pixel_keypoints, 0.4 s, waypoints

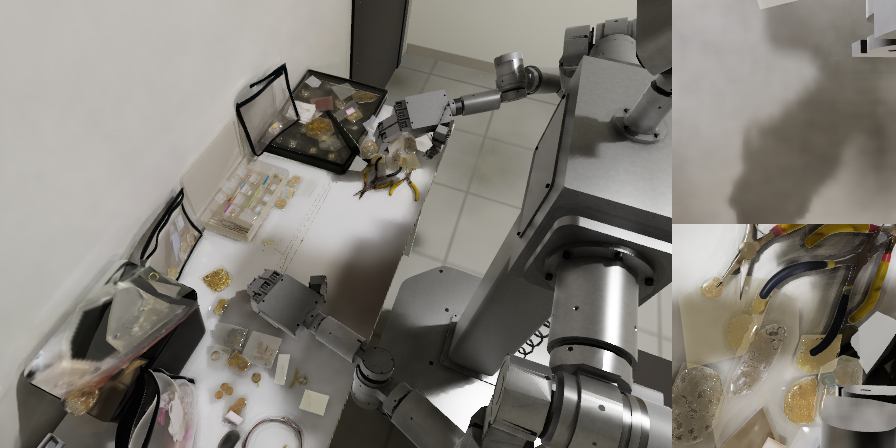R 197 -208 1178, -5 56 83, 92 35 -18, 89, tips -59 -44 148, -86 -146 147, -62 -165 144, -6 -90 63. L -107 183 1018, 16 35 92, -97 -9 20, 81, tips -59 69 138, -74 155 130, -57 191 129, -11 105 33. Camera 954, 0 -59 -81

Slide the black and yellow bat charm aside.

R581336501552377502593398501t500499500i500500500m500500500r500500501 L438601500433613501475622498t500500500i500499500m500499500r500500499
